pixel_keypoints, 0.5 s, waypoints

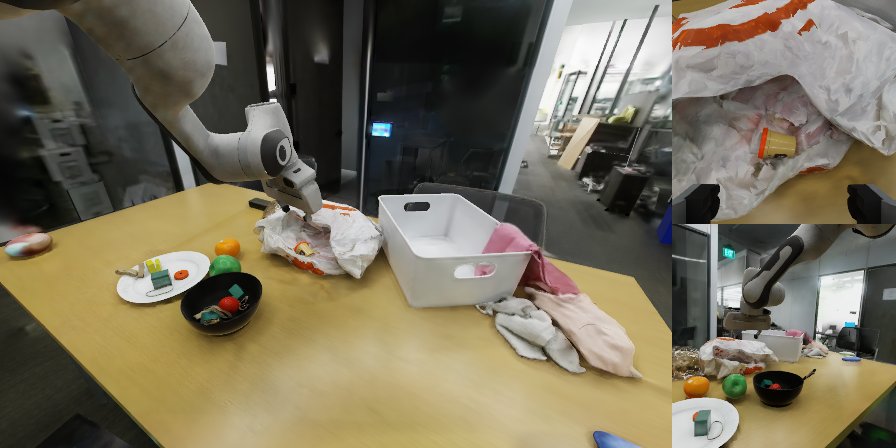R -110 -31 731, 16 78 61, 74 31 -60, 78. Camera 477, 0 -89 -45

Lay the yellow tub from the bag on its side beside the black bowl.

R452428534453477531476492531
